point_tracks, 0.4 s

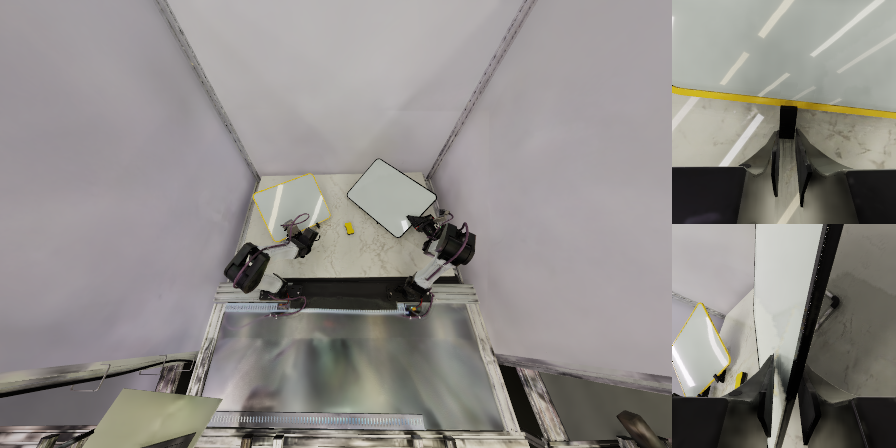R 395 -35 990, -35 -78 52, 62 22 75, 18. L -215 86 1021, -48 -29 83, 79 -55 26, 13. Camera 949, -2 -50 -86
0: (424.6, 235.8, 0.928)
1: (409.8, 216.4, 0.976)
2: (412.1, 218.3, 1.005)
10: (303.7, 248.8, 0.922)
11: (298.9, 238.2, 1.026)
12: (293.8, 241.7, 1.017)

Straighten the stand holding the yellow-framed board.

0: (424.7, 235.8, 0.930)
1: (410.4, 216.6, 0.982)
2: (412.5, 218.1, 1.005)
10: (304.0, 248.5, 0.922)
11: (298.4, 238.3, 1.024)
12: (295.3, 240.4, 1.019)
